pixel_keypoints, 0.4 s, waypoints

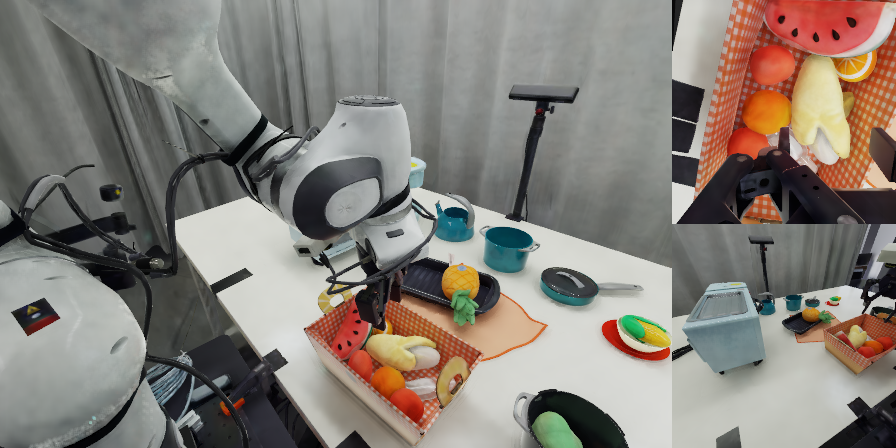R 86 145 555, 14 82 56, 51 -54 67, 62. Camera 561, -8 -88 -48

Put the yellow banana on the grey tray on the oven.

R542603618536697607556645600
